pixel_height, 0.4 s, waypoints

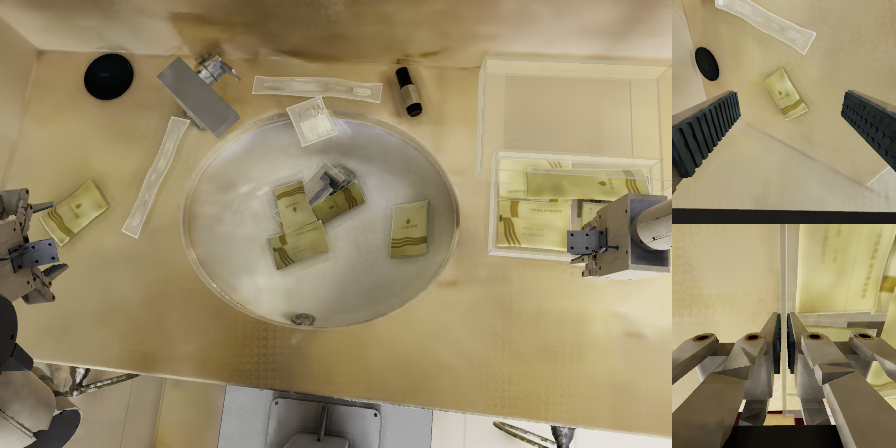R 274 709 116, 1 100 3, 10 -3 99, 4. L -430 602 138, -15 89 42, 7 44 -90, 76. Camera 743, -9 97 23, 100 9 0

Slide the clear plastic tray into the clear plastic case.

R582219035499500500496 L053236141
